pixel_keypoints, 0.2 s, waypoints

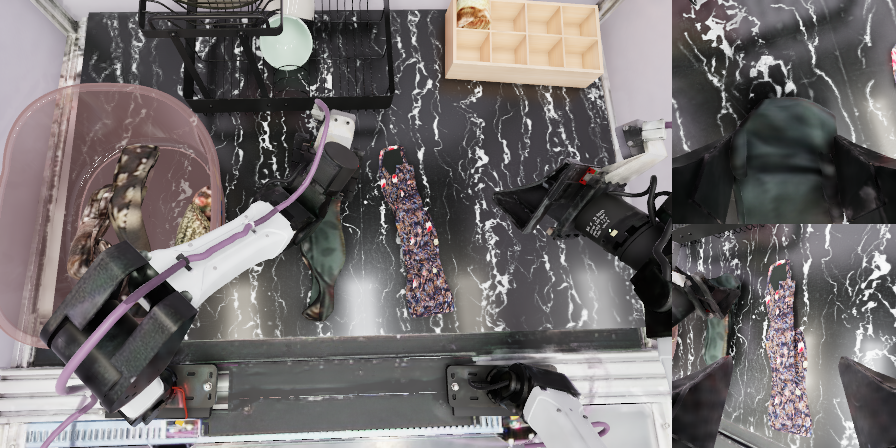R 269 -40 534, -42 -60 68, 85 -1 52, 87. L -16 -108 727, 17 -58 79, 97 26 -2, 69. Camera 718, 2 -19 -98

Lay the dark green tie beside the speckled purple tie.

R758538500661457499705460500 L479450514505409510482399509
